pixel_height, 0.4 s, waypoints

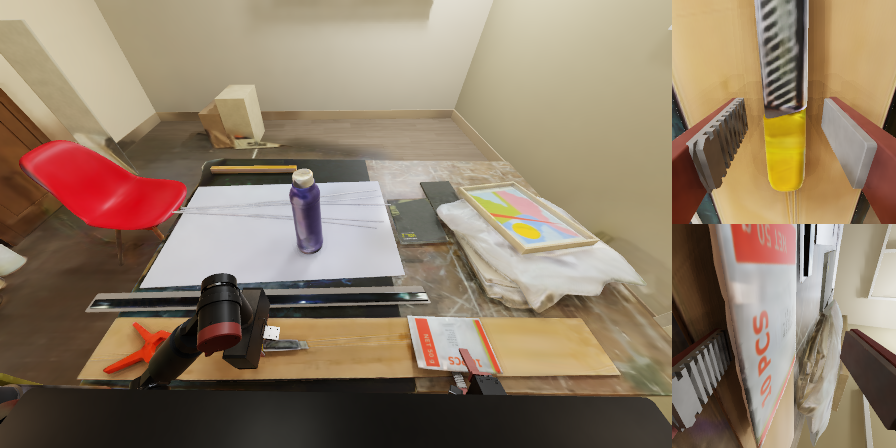R 290 609 123, 8 40 91, 4 -92 40, 64. L -185 625 174, 0 100 0, 0 0 -100, 44. Base. Head 0 47. Camera 659, 0 73 68, 100 0 0

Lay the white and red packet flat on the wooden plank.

R464372050500500500506 L260340056500500500501 B500500500 E500499
